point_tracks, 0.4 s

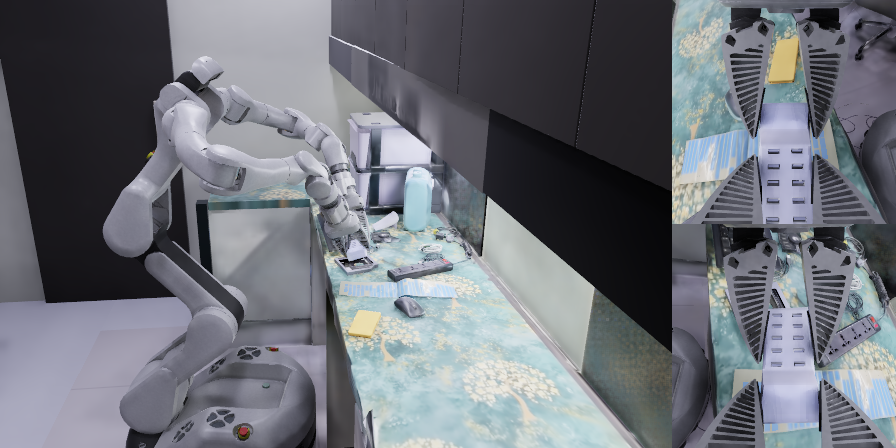R 64 81 1869, 34 61 72, 94 -28 -21, 64. L 69 65 1915, 23 95 -22, -94 28 21, 59. Camera 854, 0 -94 -34
0: (343.5, 226.7, 1.783)
1: (343.7, 253.4, 1.878)
2: (369.0, 246.2, 1.861)
10: (348.5, 208.9, 1.941)
11: (345.8, 247.4, 1.923)
12: (369.0, 240.8, 1.907)

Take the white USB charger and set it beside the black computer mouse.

0: (343.5, 226.7, 1.783)
1: (346.5, 252.8, 1.876)
2: (366.5, 246.9, 1.862)
10: (348.4, 208.9, 1.941)
11: (343.8, 248.1, 1.925)
12: (371.5, 239.9, 1.905)
